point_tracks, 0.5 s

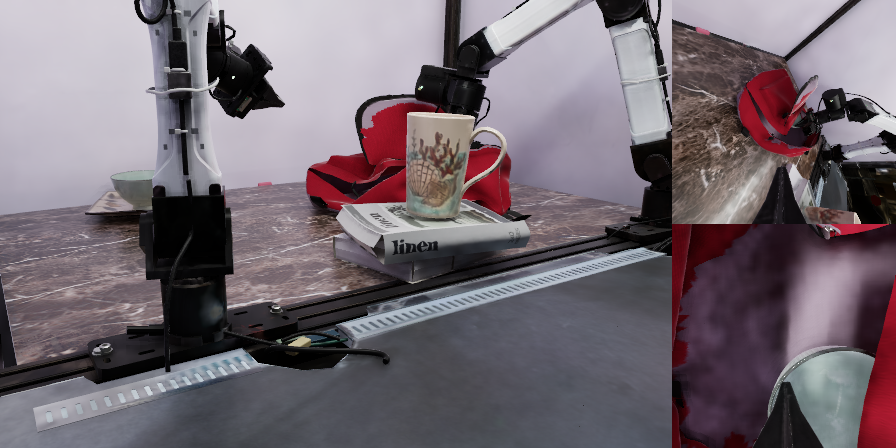R 209 -80 1157, -24 96 17, -56 -28 78, 0. L -98 -205 993, 58 21 78, 65 -70 -29, 0. Camera 269, -1 -97 -25
0: (461.0, 121.7, 1.137)
1: (447.7, 183.9, 1.149)
2: (440.5, 181.6, 1.165)
10: (224.5, 70.6, 0.899)
11: (280.9, 96.1, 0.990)
12: (273.4, 105.2, 0.996)

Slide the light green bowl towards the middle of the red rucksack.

0: (460.6, 123.4, 1.137)
1: (456.9, 186.1, 1.129)
2: (448.9, 185.9, 1.145)
